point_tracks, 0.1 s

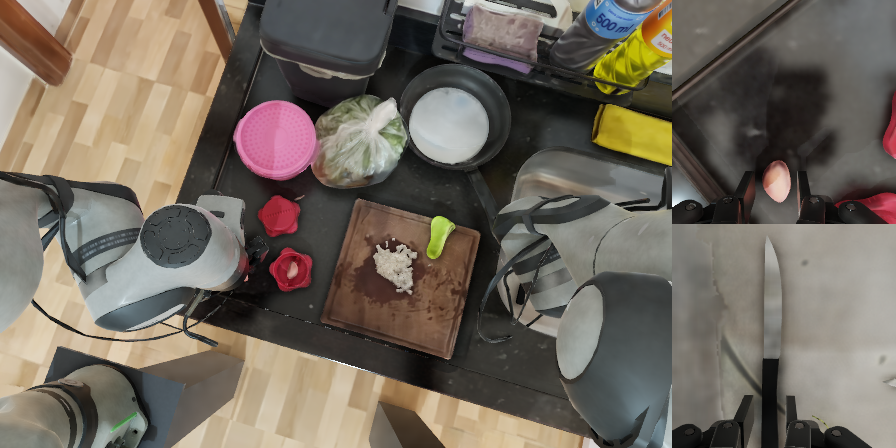R 401 99 990, 0 18 98, 96 27 -5, 26. L -168 87 845, 0 20 98, 79 -60 12, 34. Camera 867, 0 -19 -98
0: (558.5, 266.5, 0.872)
1: (520.8, 269.1, 0.992)
2: (543.0, 275.4, 0.989)
10: (224.1, 266.2, 0.727)
11: (252.3, 264.5, 0.848)
12: (227.0, 283.7, 0.842)

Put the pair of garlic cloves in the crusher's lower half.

0: (567.2, 264.9, 0.838)
1: (527.0, 268.2, 0.957)
2: (550.0, 274.6, 0.955)
10: (225.4, 266.5, 0.731)
11: (253.2, 264.4, 0.852)
12: (228.0, 283.6, 0.845)
